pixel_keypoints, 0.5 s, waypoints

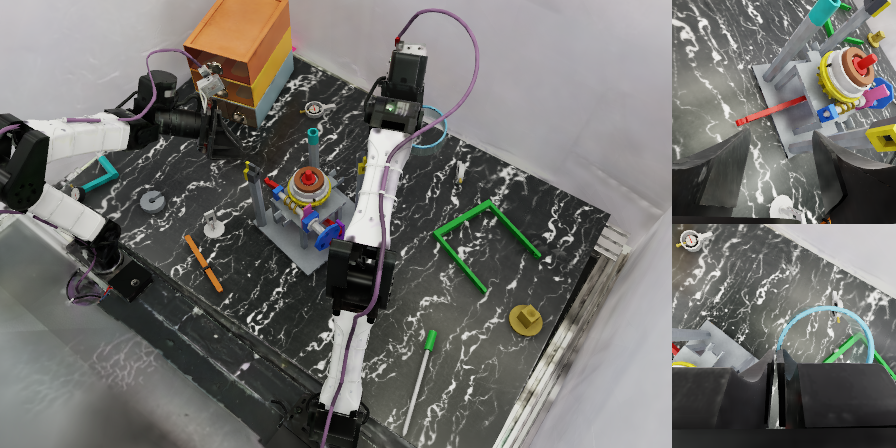R 124 -198 1093, 13 -30 94, 99 9 -11, 4. L -207 -165 1211, 93 8 35, 28 44 -85, 61. Camera 1105, 1 -53 -85

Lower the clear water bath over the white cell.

R502369426498362437507359438 L346375501405395503401377498
